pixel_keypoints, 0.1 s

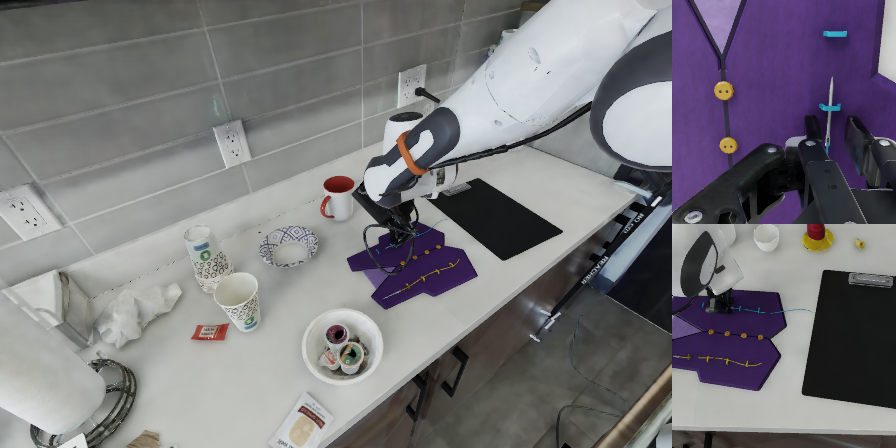R 162 44 873, 6 76 65, -45 -56 70, 23. Camera 631, -6 -76 -65

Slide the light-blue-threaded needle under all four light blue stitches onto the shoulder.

R561471495563534493552517499
